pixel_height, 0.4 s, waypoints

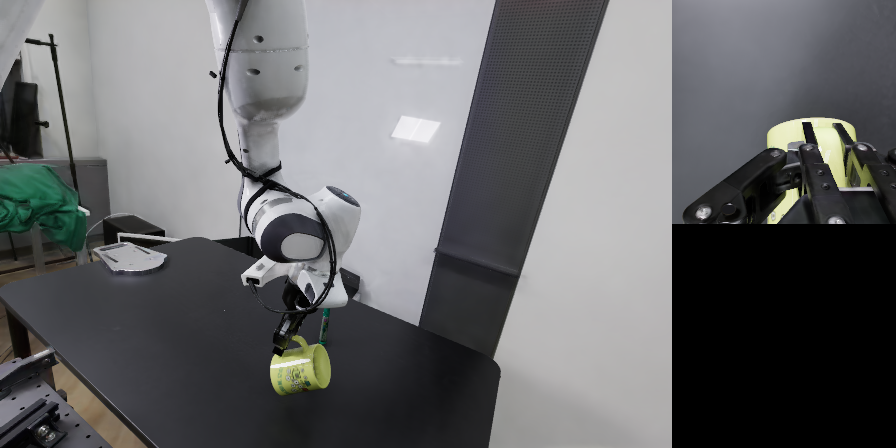R -55 447 568, -25 97 7, 25 0 97, 18. Camera 573, 4 29 96, 99 -13 0

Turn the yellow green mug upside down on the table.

R297363107483499435482
